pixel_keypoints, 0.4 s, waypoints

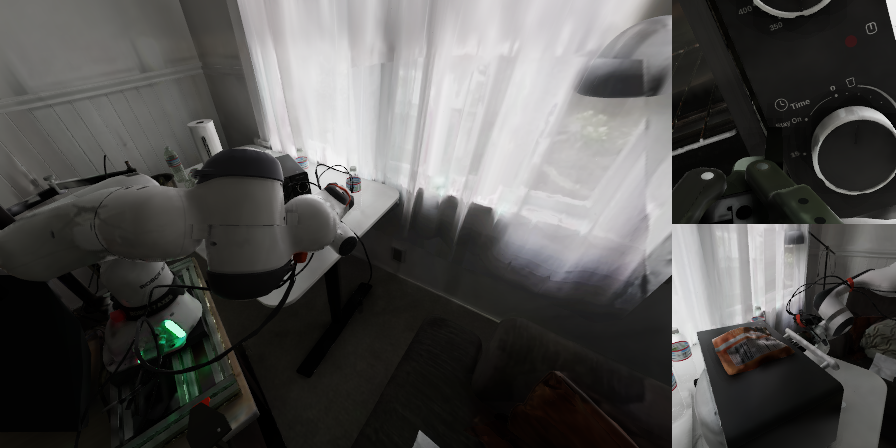R -119 -68 1036, -46 -39 80, 87 -2 49, 60. Camera 657, -7 -78 -62

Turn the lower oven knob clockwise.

R484491504463475507479475501
